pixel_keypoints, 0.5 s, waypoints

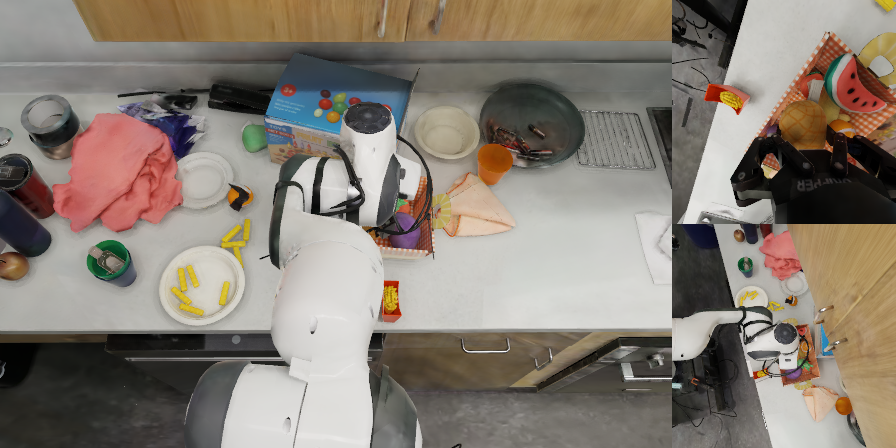R 68 -10 1084, 6 42 90, -51 -77 39, 73. Camera 1073, 0 -46 -89

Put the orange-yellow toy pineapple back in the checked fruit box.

R530456518537511524524482509
